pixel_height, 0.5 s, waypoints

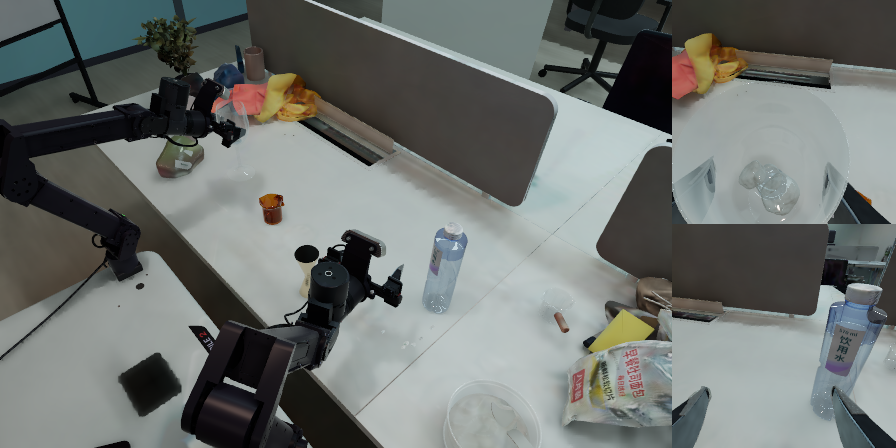R 83 661 601, 56 13 82, 83 -2 -56, 87. L -255 611 995, 60 45 66, 74 0 -67, 76. Camera 838, 0 69 73, 100 0 0

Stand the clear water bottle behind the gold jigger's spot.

R418283170512513494501 L232126226500500500459
